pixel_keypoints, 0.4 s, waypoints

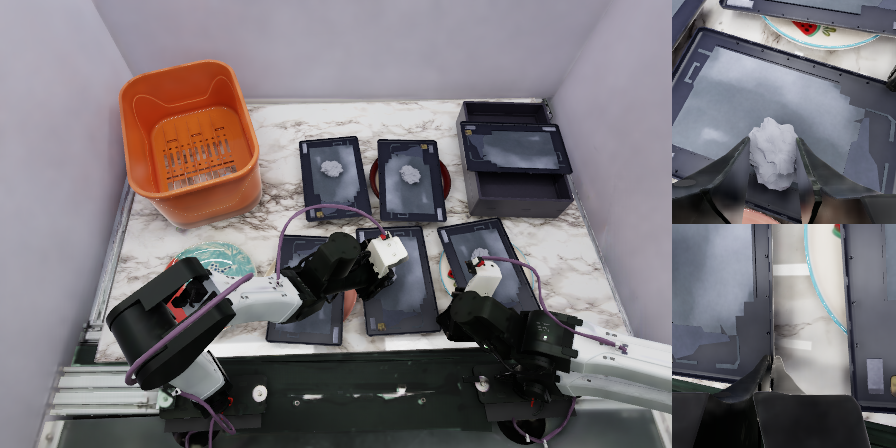R 219 190 824, -29 -18 94, 95 9 31, 3. L 105 101 835, 83 -11 54, 39 81 -44, 34. Camera 851, 0 -49 -87

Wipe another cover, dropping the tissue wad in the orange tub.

R643679500602638501610638499 L544615485595610485584580482
